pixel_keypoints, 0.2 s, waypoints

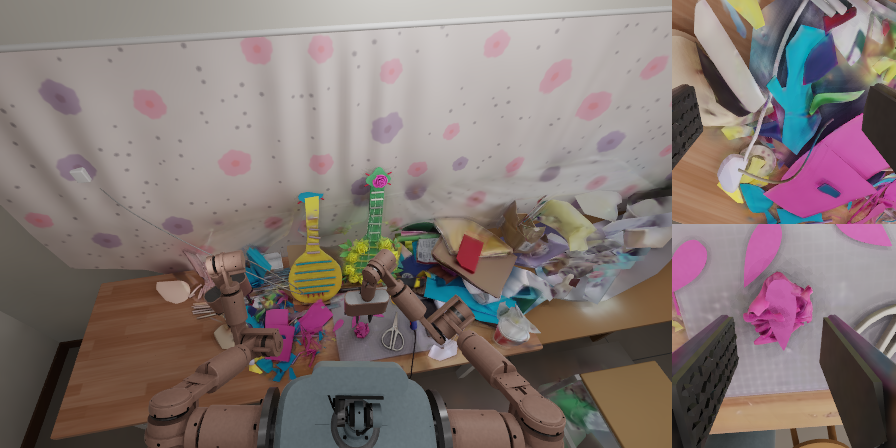R 103 359 1211, -1 63 77, 100 -6 6, 40. L -370 319 1220, 1 60 80, 75 -53 40, 82. Camera 1279, 0 -64 -77

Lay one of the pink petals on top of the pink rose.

done
